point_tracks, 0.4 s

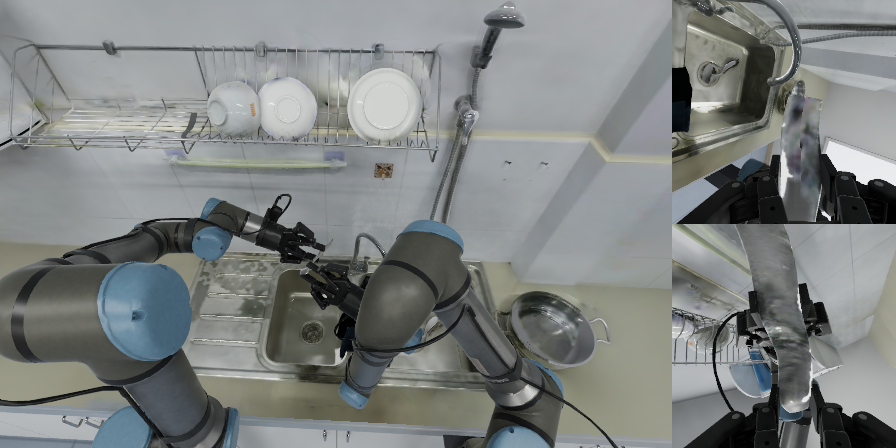R -71 122 883, -84 -52 16, -44 81 38, 31. L -50 82 959, 90 36 25, 44 -74 -51, 39. Camera 1162, 0 -67 -75
0: (347.6, 296.8, 0.864)
1: (312.7, 263.6, 0.873)
2: (304.8, 278.4, 0.893)
10: (278.0, 238.2, 0.929)
11: (322.5, 245.5, 0.944)
12: (313.9, 260.0, 0.974)

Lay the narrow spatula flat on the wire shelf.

0: (347.5, 296.7, 0.864)
1: (313.9, 261.1, 0.870)
2: (303.5, 280.5, 0.895)
10: (278.1, 238.3, 0.929)
11: (319.6, 250.5, 0.954)
12: (316.7, 255.5, 0.964)
